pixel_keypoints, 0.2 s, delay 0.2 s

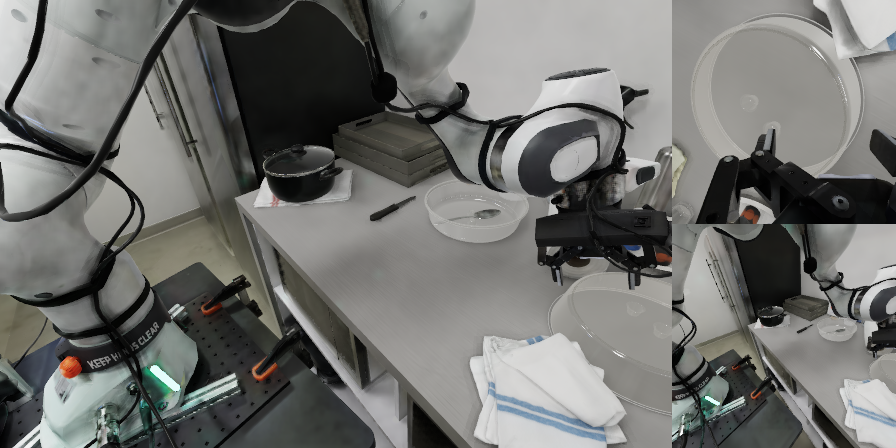R 425 101 545, 36 85 37, -77 5 63, 84. Camera 540, -12 -83 -55

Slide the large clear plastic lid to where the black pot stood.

R741508532788598535712595526
